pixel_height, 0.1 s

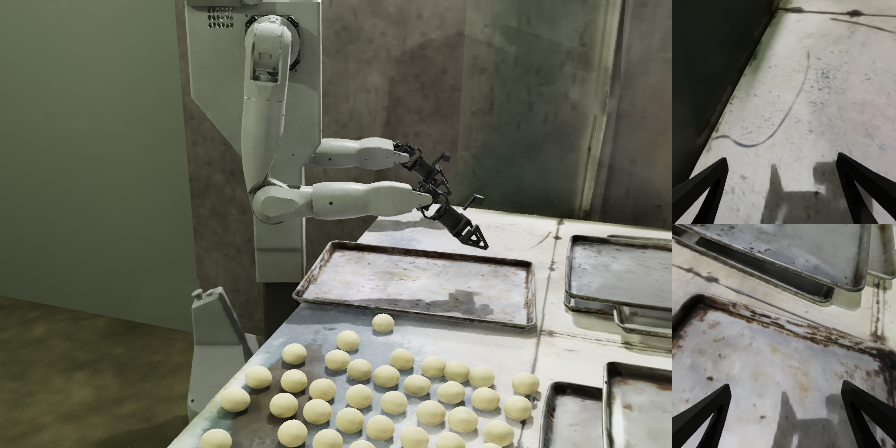R 414 733 1845, 78 62 -10, 1 -17 -99, 89. L 407 749 2440, 77 63 7, -3 14 -99, 89. Base. Camera 881, 0 34 94, 100 0 0

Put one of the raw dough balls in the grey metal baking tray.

R481243148500500500499 L447188132500500500499 B509504504
